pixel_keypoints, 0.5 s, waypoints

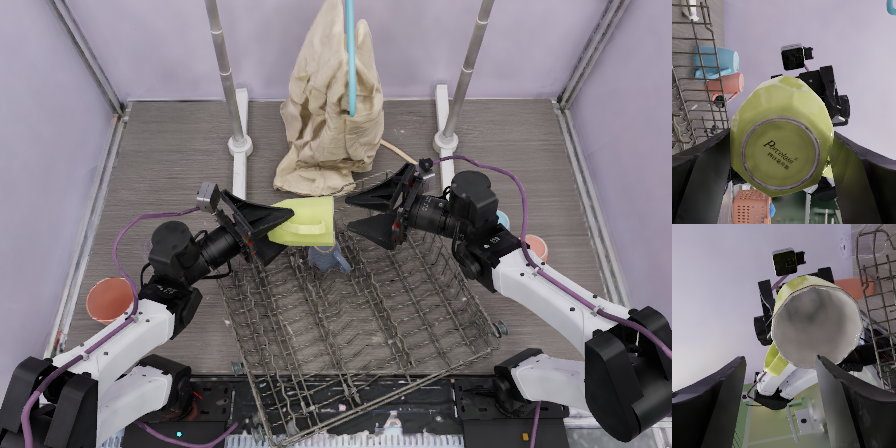R 33 -21 815, -91 -27 31, 6 66 75, 60. L -86 1 850, 78 -54 31, -1 -51 -86, 77. Camera 977, -2 -49 -87

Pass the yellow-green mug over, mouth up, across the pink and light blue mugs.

R559504502489450502493494500 L390560501448488522451513481
